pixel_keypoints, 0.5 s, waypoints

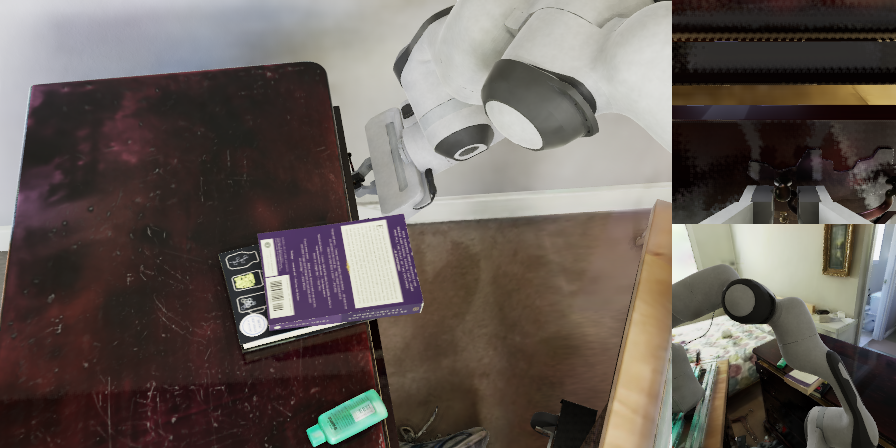R 38 -66 1366, -81 42 40, -12 -80 58, 13. Camera 978, 0 -59 -81

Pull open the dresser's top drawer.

R635382505573439507571425502
